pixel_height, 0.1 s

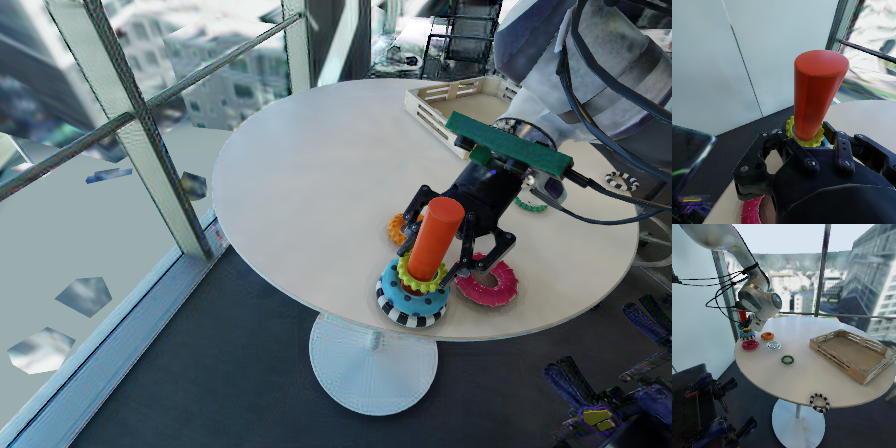R 116 355 265, -62 55 -56, -66 1 75, 66. Camera 438, 0 71 70, 100 0 0

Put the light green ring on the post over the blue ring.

R417270073500499501460
